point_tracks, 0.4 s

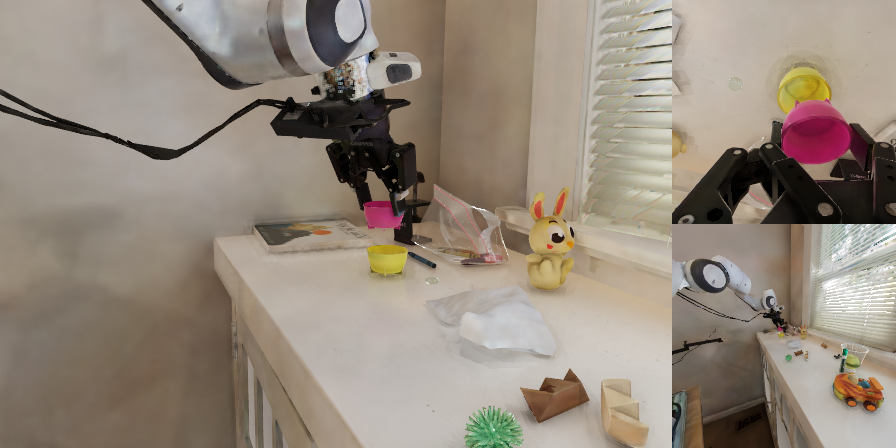R 66 -26 818, 25 86 44, -71 -14 69, 59. Camera 238, 0 -98 -20
0: (363.1, 126.5, 0.765)
1: (404.7, 209.5, 0.791)
2: (362.0, 202.6, 0.845)

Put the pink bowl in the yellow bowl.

0: (369.2, 123.8, 0.771)
1: (398.8, 205.2, 0.808)
2: (377.4, 202.0, 0.835)
